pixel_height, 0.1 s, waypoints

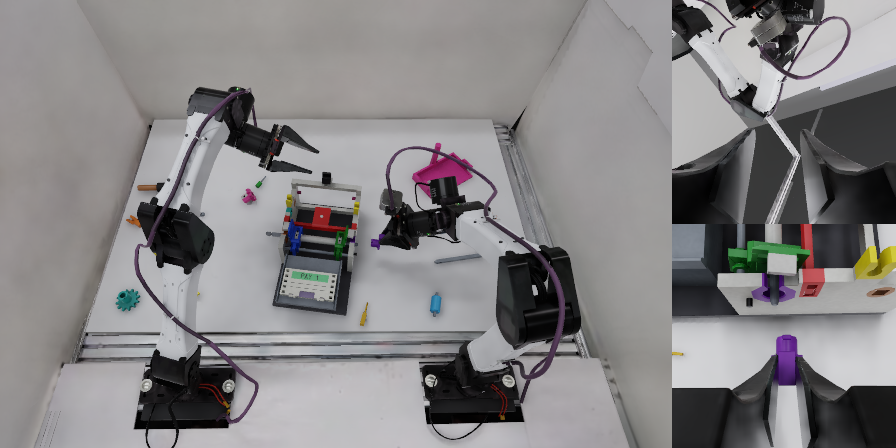R 112 841 482, -84 52 15, 15 -4 99, 12. L -55 624 533, 91 37 -17, 35 -52 78, 39. Camera 946, 0 85 53, 100 0 0

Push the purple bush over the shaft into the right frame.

R378241105497498503488 L309163321495502502500
